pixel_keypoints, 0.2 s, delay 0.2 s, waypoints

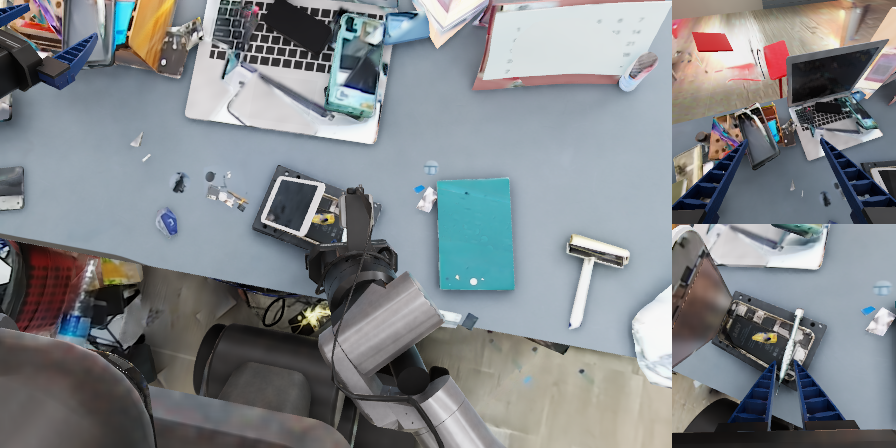R 14 32 836, -12 -30 95, 99 -7 10, 24. L -352 -248 695, 42 -64 64, 89 41 -17, 101. Camera 863, -13 -12 -98

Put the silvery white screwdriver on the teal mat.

R521577503499533504520531502
